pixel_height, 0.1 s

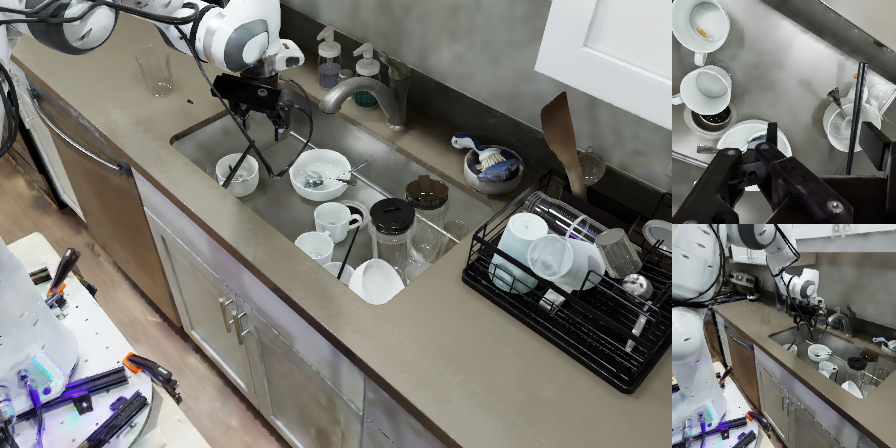R -172 778 1041, -7 100 5, -95 -8 30, 69. Camera 887, -1 72 70, 100 1 0

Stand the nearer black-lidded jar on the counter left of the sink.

R287148106502482496499
